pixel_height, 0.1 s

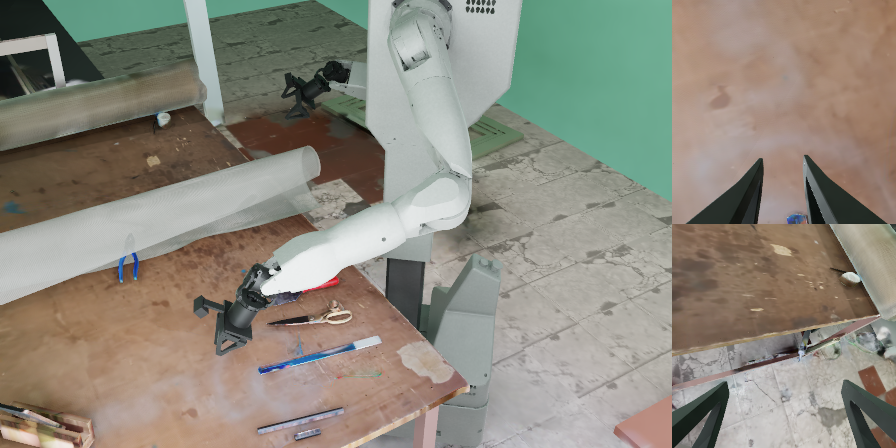R -164 1090 2287, -79 60 13, -16 -39 90, 89. L -263 1189 1246, -52 85 -7, -14 0 99, 30. Base. Camera 1297, 0 56 83, 100 0 0

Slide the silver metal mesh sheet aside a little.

R287106207 L220347108500500500501 B505492489
